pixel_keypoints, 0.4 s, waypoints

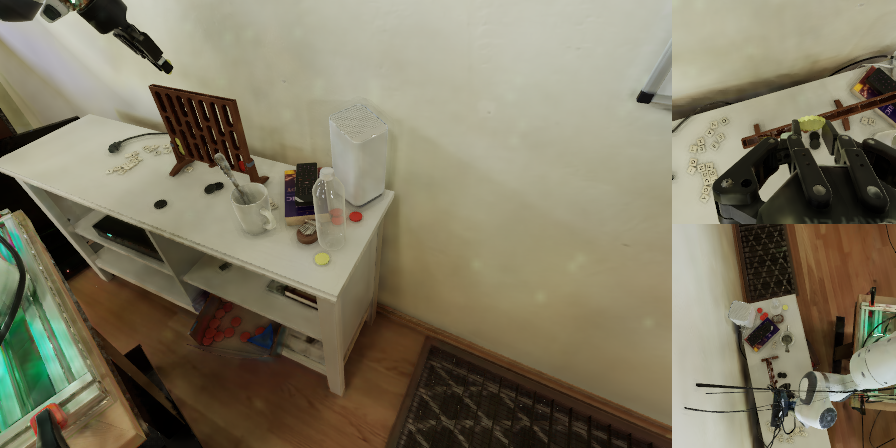R -389 -355 764, 39 37 84, 73 43 -53, 30. Camera 570, -4 -71 -70

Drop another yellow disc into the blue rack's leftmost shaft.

R265201522312260517317263542
